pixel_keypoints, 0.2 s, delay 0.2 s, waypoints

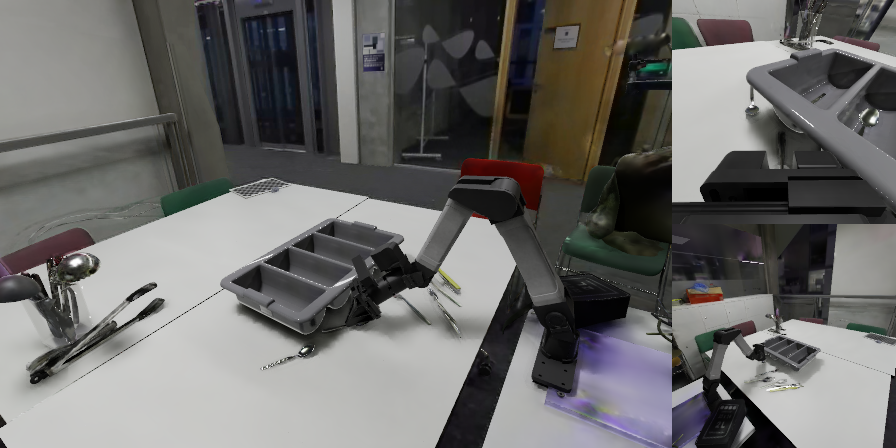R 37 260 961, -84 53 11, -19 -48 86, 5. Camera 646, -5 -91 -41

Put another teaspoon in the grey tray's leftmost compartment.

R561611482522650485520643479
